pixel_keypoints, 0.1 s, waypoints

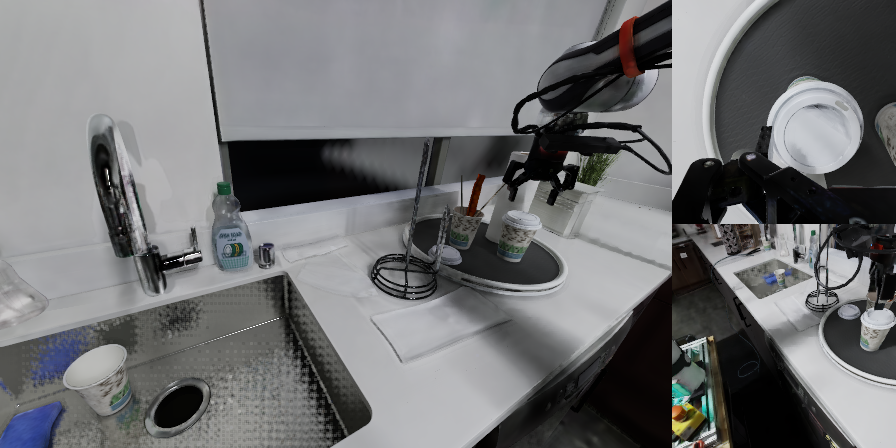R 507 -55 683, -4 91 41, -98 -12 17, 88. Camera 406, 5 -91 -42

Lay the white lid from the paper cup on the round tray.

R707398511713470510668463512
